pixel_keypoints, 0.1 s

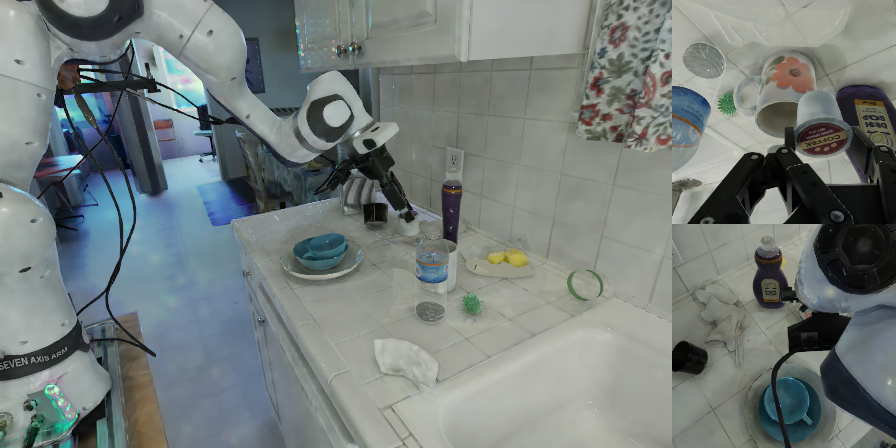R 163 -23 850, 56 80 21, 13 -34 93, 50. Camera 482, -7 -92 -38

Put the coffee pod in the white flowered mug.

R559420487586493504586487459
